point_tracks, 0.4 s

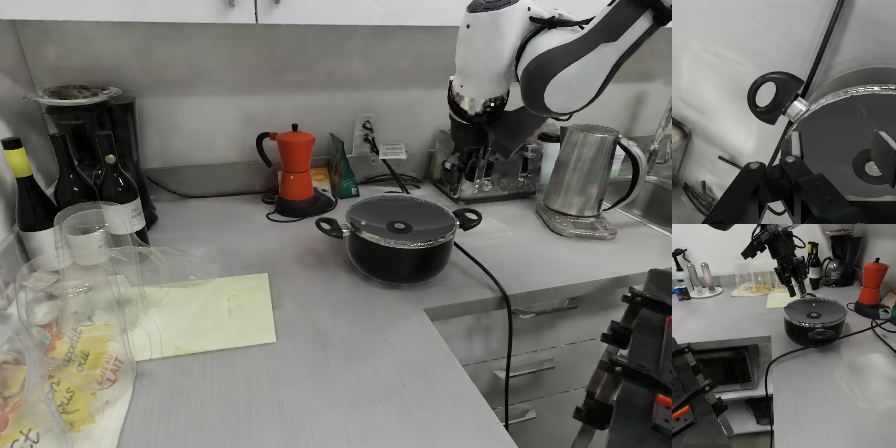R 251 -79 797, 11 68 73, -71 57 -42, 54. Camera 509, 2 -88 -47
0: (470.4, 133.8, 0.710)
1: (472.6, 175.0, 0.813)
2: (451.4, 194.5, 0.781)

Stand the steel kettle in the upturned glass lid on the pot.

0: (520.5, 130.8, 0.715)
1: (524.9, 164.3, 0.818)
2: (494.7, 181.1, 0.812)
